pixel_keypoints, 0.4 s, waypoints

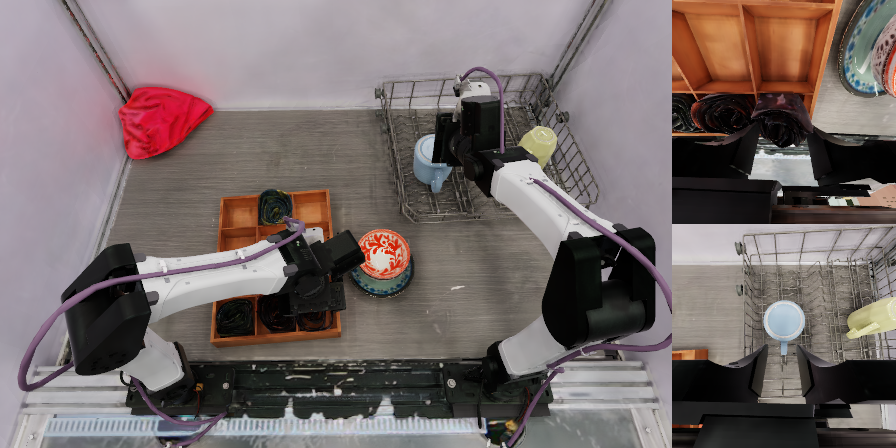R 243 -164 858, 0 -44 90, 100 -2 -1, 44. L -43 166 805, 2 28 96, 99 -11 1, 69. Camera 855, -2 -50 -87

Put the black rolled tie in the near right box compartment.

R629412500597386500629385500 L477596524492618513469621513
